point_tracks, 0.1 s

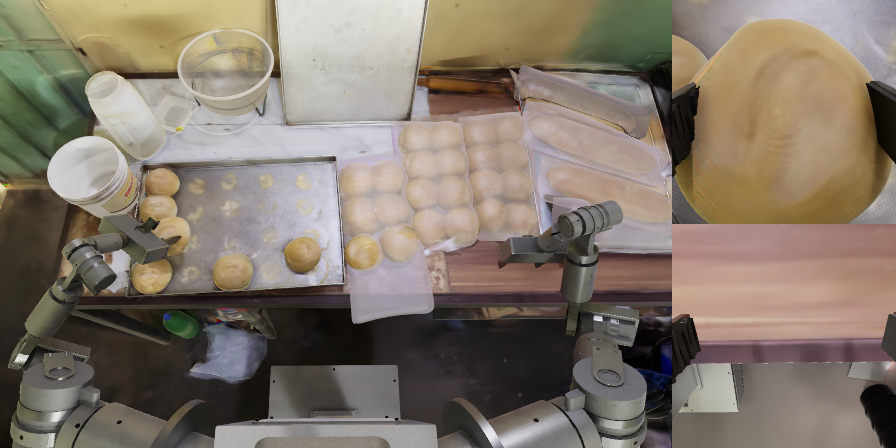R 518 112 1246, 2 36 93, 100 -1 -1, 96. L -495 23 1288, 34 -12 93, 81 54 -22, 72. Camera 1317, 0 -38 -92
0: (536.5, 250.6, 1.134)
1: (498.6, 263.9, 1.246)
2: (539.8, 263.4, 1.245)
10: (135.6, 238.0, 1.176)
11: (178.4, 240.7, 1.278)
12: (155.6, 223.4, 1.299)

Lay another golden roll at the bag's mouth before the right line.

10: (156.6, 240.5, 1.172)
11: (197.9, 243.5, 1.273)
12: (176.3, 225.9, 1.294)
